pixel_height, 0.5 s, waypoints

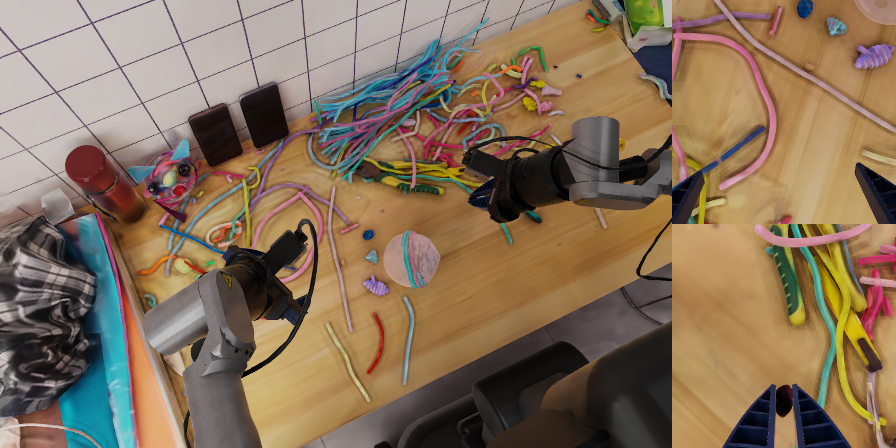R 272 1007 375, -40 90 16, 36 -1 93, 11. L -91 951 208, 32 88 35, 73 0 -68, 101. Camera 1073, 0 95 31, 100 0 0

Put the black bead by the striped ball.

R452227023499493500489 L283278122500500500501
